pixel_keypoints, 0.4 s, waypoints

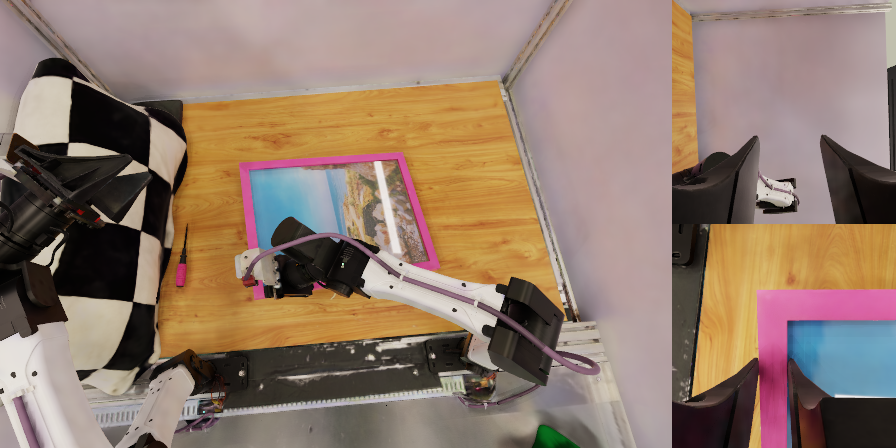R -118 134 709, -73 38 57, -20 -91 36, 21. L -272 -73 445, 60 -75 27, 2 -32 -95, 44. Camera 844, -1 -32 -95

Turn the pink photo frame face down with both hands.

R490560439440594427439579416 L220522500280398495308435504
